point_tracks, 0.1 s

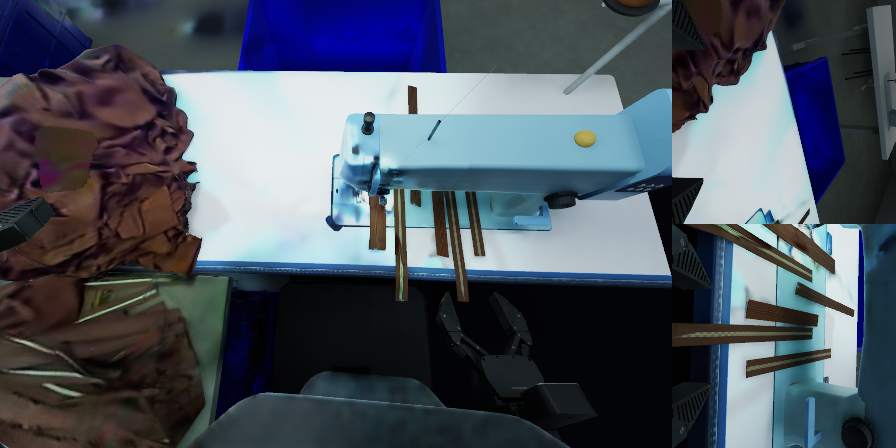R 263 140 474, 1 -69 73, 100 -1 -3, 86. L -401 -56 315, 37 -57 73, 90 41 -14, 108. Camera 522, -4 -23 -97
0: (497.1, 361.3, 0.387)
1: (441.3, 294.7, 0.476)
2: (495.7, 294.4, 0.472)
10: (-130.6, 236.6, 0.227)
11: (69.2, 200.5, 0.306)
12: (-0.4, 163.7, 0.325)

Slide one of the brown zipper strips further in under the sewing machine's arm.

0: (494.6, 358.9, 0.392)
1: (442.0, 293.4, 0.481)
2: (491.9, 293.4, 0.477)
